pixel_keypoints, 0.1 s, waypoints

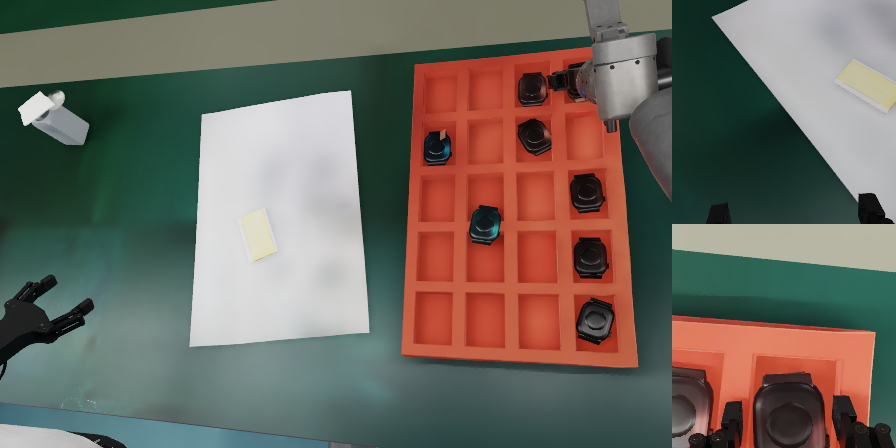R 347 -210 834, 22 -25 94, 96 -14 -26, 51. L -382 100 837, 54 -53 65, 84 37 -39, 72. Camera 870, -29 -30 -91

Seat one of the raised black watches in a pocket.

R759280501725285497759274505
